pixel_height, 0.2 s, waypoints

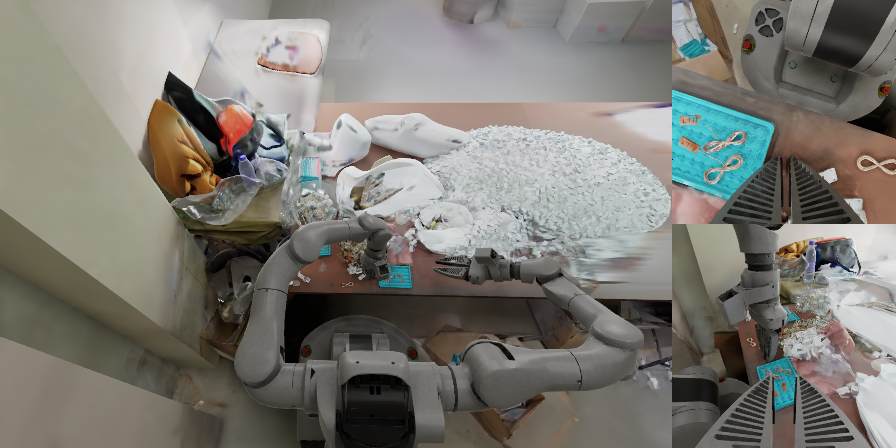R 335 1122 585, -80 49 34, 39 0 92, 23. L 112 1282 624, 0 100 0, -96 0 -28, 7. Camera 1296, -2 82 57, 100 3 0

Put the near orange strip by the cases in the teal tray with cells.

R439266174500500500502 L373276017500500500501
